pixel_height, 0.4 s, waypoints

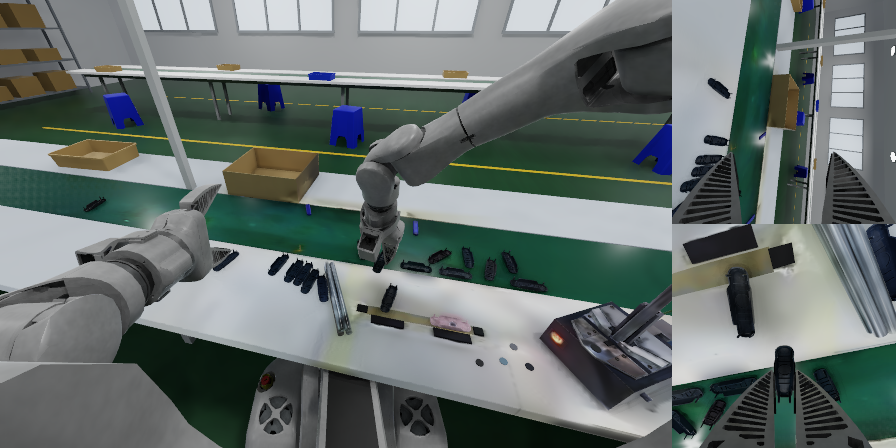R 126 521 554, 14 94 31, -90 -1 43, 25. L -223 300 424, 0 33 94, -3 -94 33, 119. Base. Camera 577, 0 59 81, 100 0 0

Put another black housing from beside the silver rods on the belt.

R383246052500500500496 L220220277
